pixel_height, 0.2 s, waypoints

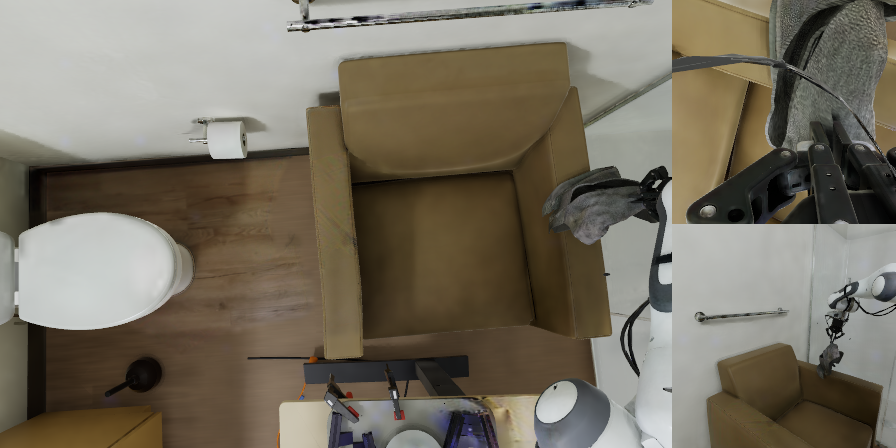R 669 941 163, -8 98 18, 36 19 -91, 9. Camera 1105, 1 99 11, 100 -1 0

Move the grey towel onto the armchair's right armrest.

R630216139495500497491
